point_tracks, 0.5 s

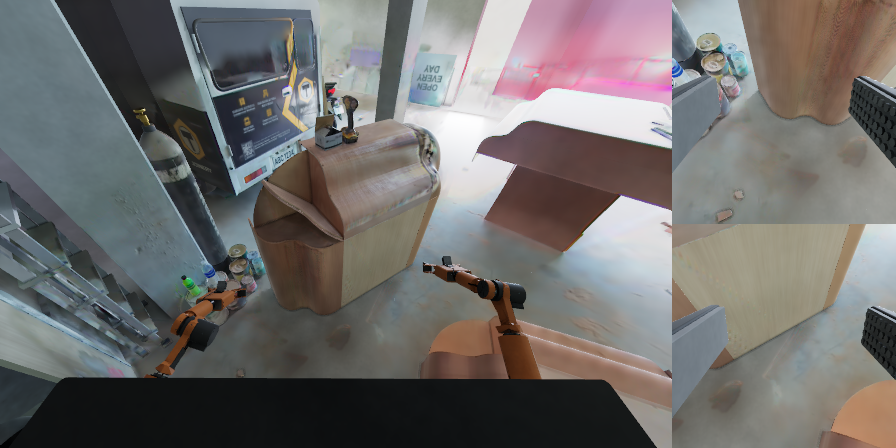R 399 166 934, 0 -3 100, 100 1 0, 73. L -402 252 913, -1 -2 100, 100 0 1, 72. Base. Camera 835, 1 -74 -68
0: (448.0, 271.5, 0.814)
1: (422.2, 264.5, 0.934)
2: (444.8, 264.7, 0.934)
10: (220.5, 297.2, 0.793)
11: (247.0, 287.0, 0.914)
12: (223.8, 287.0, 0.913)
base: (0.000, 0.000, 0.000)

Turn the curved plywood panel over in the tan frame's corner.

0: (448.0, 271.4, 0.814)
1: (422.2, 264.4, 0.934)
2: (444.8, 264.6, 0.934)
base: (0.019, 0.015, -0.004)
